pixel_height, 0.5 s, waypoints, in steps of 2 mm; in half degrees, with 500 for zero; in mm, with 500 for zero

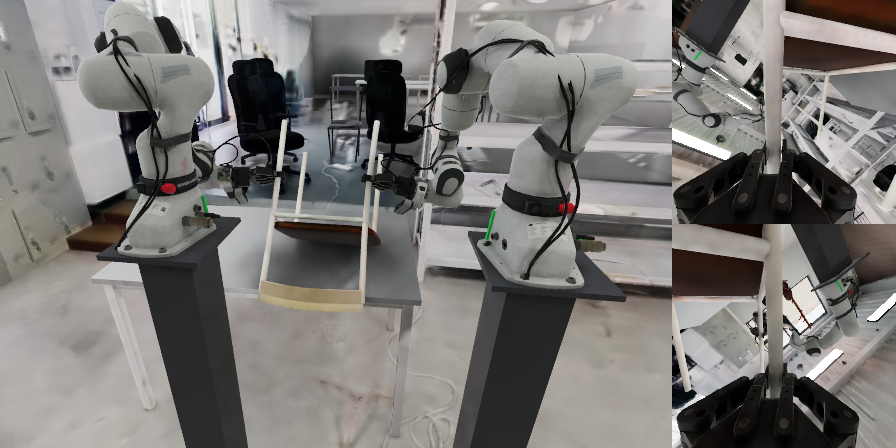R 105 395 1249, -98 -22 -2, 15 -58 -80, 22. L -204 405 1316, 100 -1 7, -5 62 79, 24. Camera 1476, 0 42 91, 100 0 0

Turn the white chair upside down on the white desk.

R366182537505499499478 L281177535505499499476
